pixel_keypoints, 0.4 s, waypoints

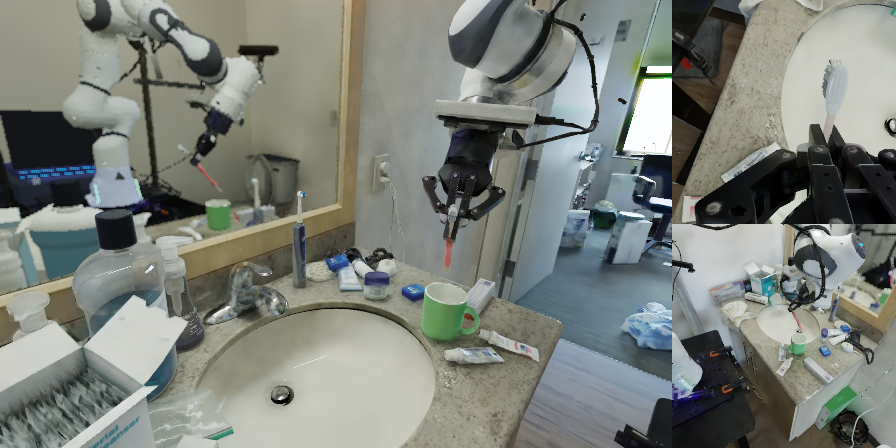R 179 14 541, -31 93 -21, -90 -21 38, 8. Camera 409, 4 -94 -33

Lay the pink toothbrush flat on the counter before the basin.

R635461303628590391613585391
